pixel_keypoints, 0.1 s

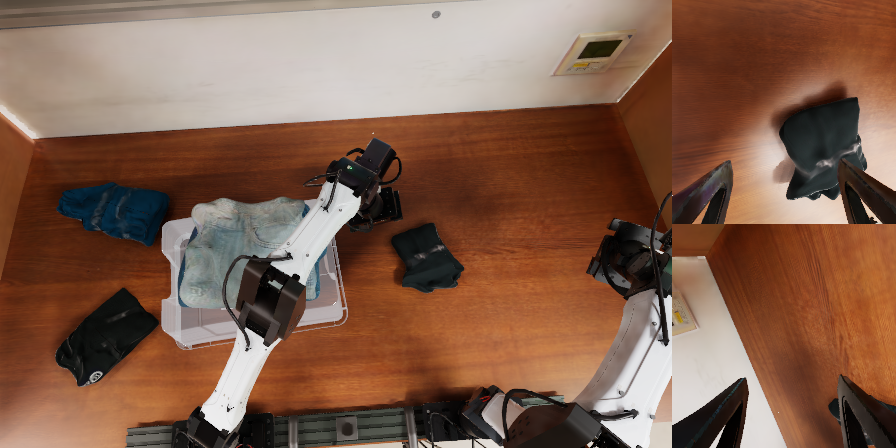R 480 35 737, 21 -22 95, -27 92 28, 59. L 103 -7 928, 37 32 87, 92 -24 -30, 71. Camera 955, -1 -38 -92

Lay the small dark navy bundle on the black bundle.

R801561500779497499757561501 L529467505566489504524504505
